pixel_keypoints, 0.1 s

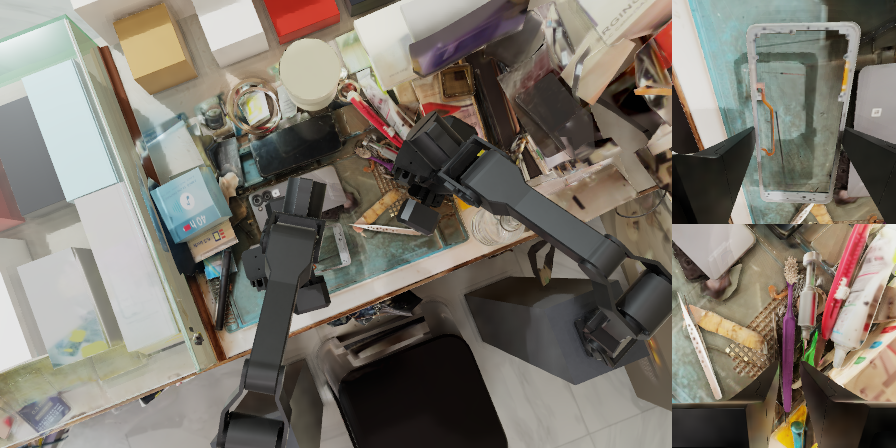R 141 -81 1175, -29 -6 95, 42 -91 7, 18. L -60 54 1183, -1 10 99, -26 -96 9, 71. Camera 1220, 0 -7 -100

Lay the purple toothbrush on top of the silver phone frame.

R611428511574446509585411510 L462541508459512507472583507
